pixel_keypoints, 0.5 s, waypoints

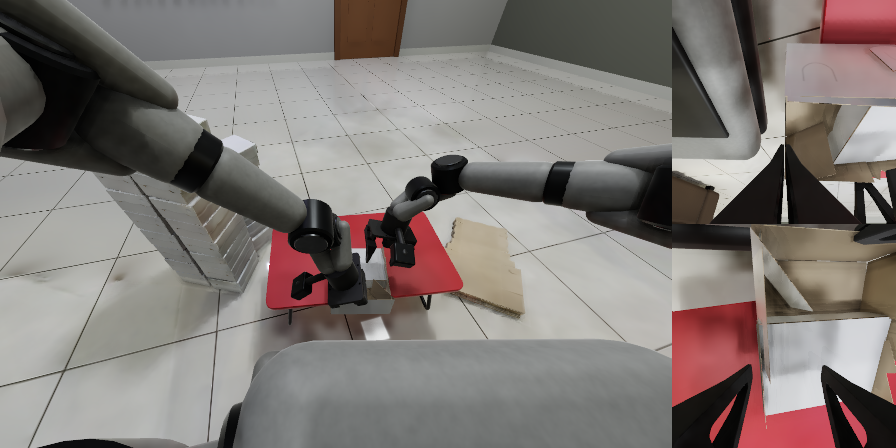R 107 87 575, -21 82 53, -98 -17 -13, 59. L 46 159 500, 35 67 66, -1 -70 71, 1. Base. Camera 542, 0 -70 -71

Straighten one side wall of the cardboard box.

R560498511560562510526554509 L503567498522608493522618502 B500500500
